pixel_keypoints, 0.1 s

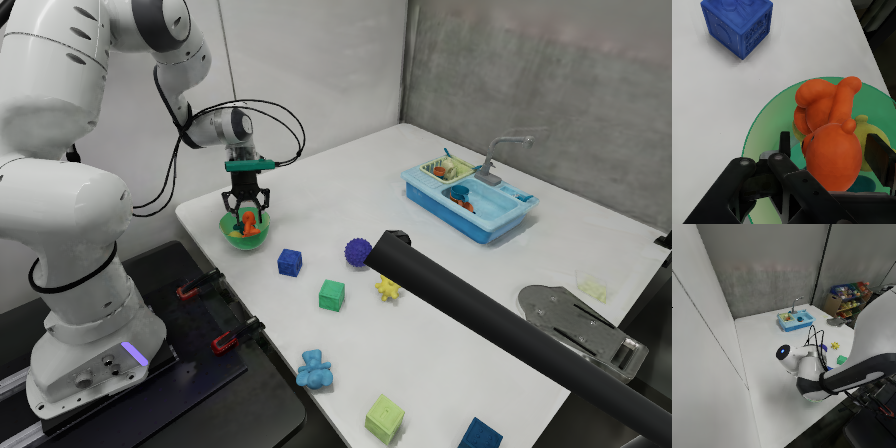R -260 -6 1061, 10 99 8, -92 12 -37, 61. Camera 752, 0 -78 -63

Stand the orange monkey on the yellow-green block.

R409438500421496493407499507
